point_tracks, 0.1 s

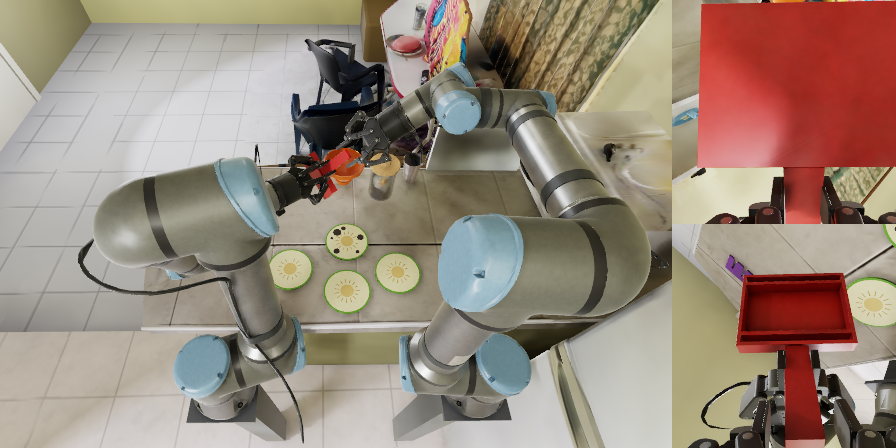R 24 -170 906, -79 46 41, 51 86 2, 46. L -20 -144 948, 75 -45 49, -51 -86 -1, 25. Camera 997, 1 -57 -82
0: (386.9, 128.0, 0.857)
1: (339.1, 143.9, 0.906)
2: (352.7, 167.0, 0.907)
10: (290.7, 186.9, 0.889)
11: (323.8, 160.9, 0.948)
12: (332.7, 176.0, 0.948)

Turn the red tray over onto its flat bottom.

0: (385.9, 128.9, 0.858)
1: (338.2, 144.8, 0.907)
2: (351.9, 167.9, 0.908)
10: (290.7, 187.0, 0.889)
11: (326.3, 165.1, 0.948)
12: (330.3, 171.8, 0.948)
